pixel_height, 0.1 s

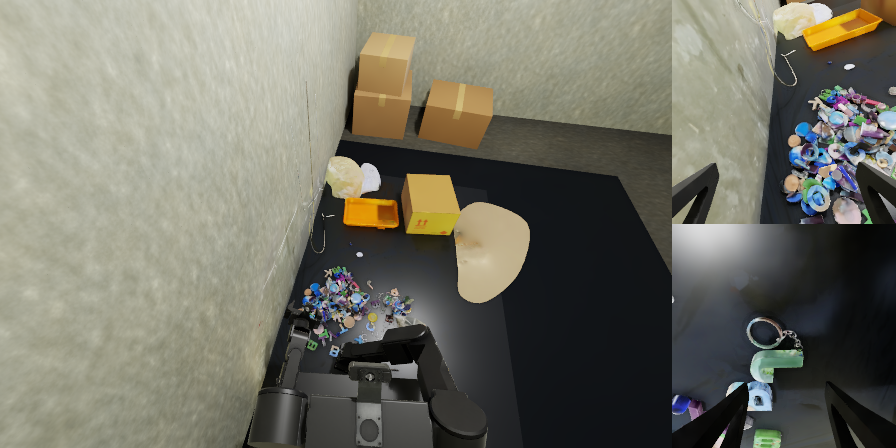R 32 1431 334, -17 98 4, -32 -2 -95, 57. L -126 1192 495, 5 40 92, 94 29 -18, 99. Camera 1472, 0 79 62, 100 0 0

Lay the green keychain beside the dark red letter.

R343361032501501499501
